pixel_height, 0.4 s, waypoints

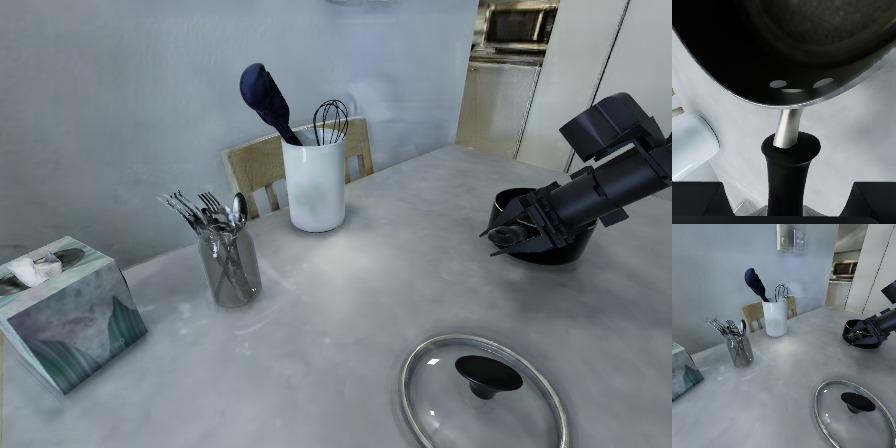R 228 286 406, -50 77 40, 37 61 -70, 28. Camera 373, -1 52 85, 100 2 0

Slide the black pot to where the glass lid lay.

R395274089501499501498
